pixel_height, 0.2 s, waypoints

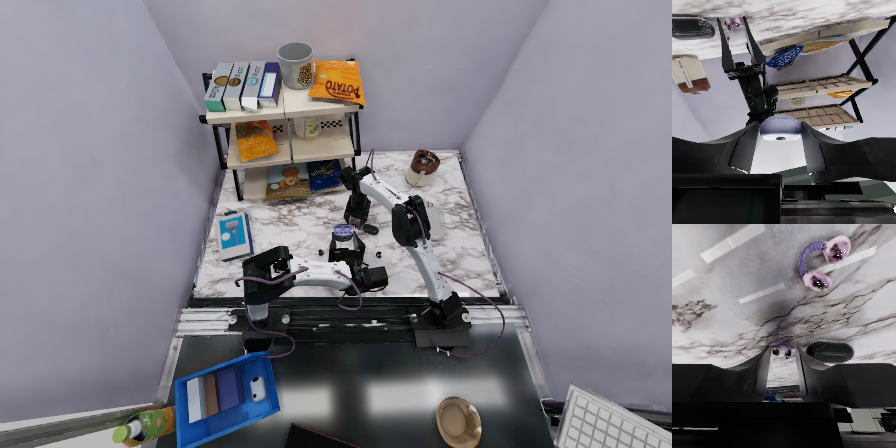R 79 951 541, 1 100 -4, 97 -2 -26, 38. L 24 799 403, -18 38 91, -98 -15 -13, 63. Camera 964, 0 87 49, 100 0 0

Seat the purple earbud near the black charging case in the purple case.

R355222017502501501495 L343237165500500499459
